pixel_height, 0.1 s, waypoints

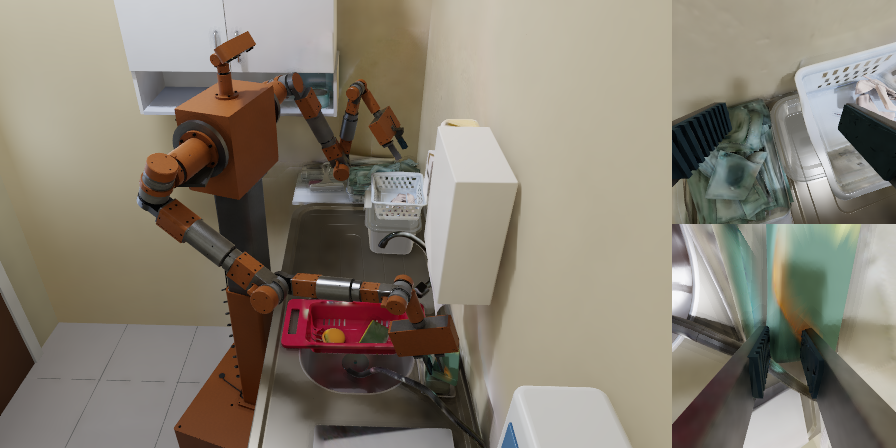R 263 1075 902, 36 93 -9, 90 -37 -22, 22. L 247 878 1778, 55 81 -19, -34 0 -94, 88. Camera 1306, 0 56 83, 100 0 0

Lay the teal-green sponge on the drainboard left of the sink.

R435367231500500499499 L401151427500500500500
